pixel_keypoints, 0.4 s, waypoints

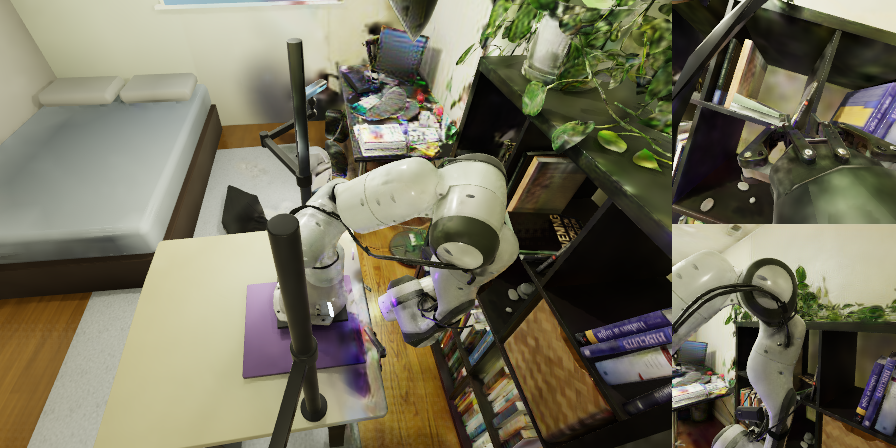R 454 122 943, 92 -39 -5, 13 45 -89, 40. Camera 1156, 0 -69 -72

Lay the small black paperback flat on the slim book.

R626582446662558451671579466
